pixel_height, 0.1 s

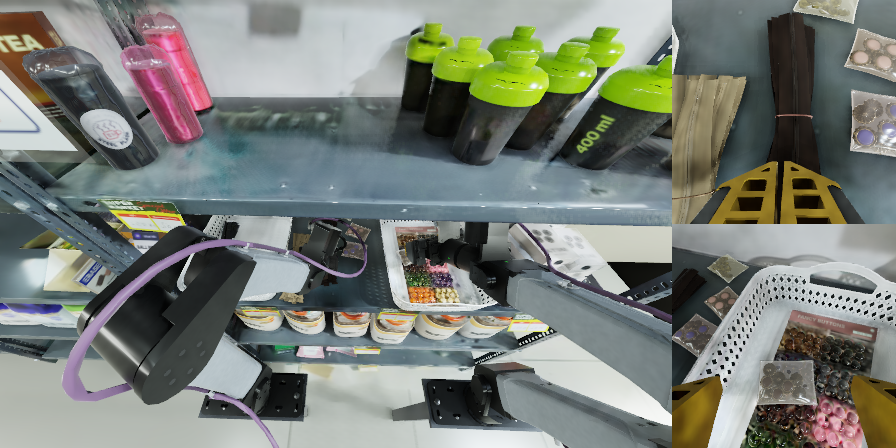R 232 483 362, -26 60 76, 95 2 30, 85. L -48 562 378, 2 71 70, 100 3 -6, 0. Camera 603, -1 75 66, 100 1 0

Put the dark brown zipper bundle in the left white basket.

R426241120500500500499 L324252032505500497500
